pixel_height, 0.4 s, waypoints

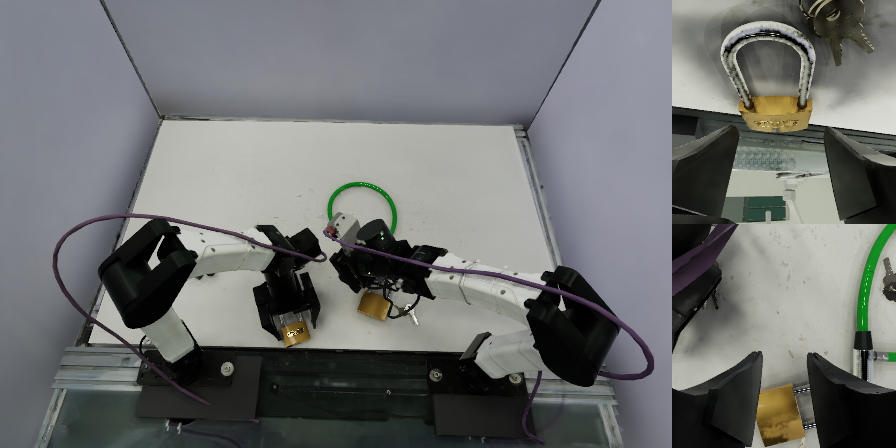R 21 833 399, -59 68 44, 60 0 80, 38. L -98 896 286, 9 97 -24, 95 -1 33, 78. Camera 925, 0 85 53, 100 1 0

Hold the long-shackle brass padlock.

R347269092500500500501 L294330011499500502499
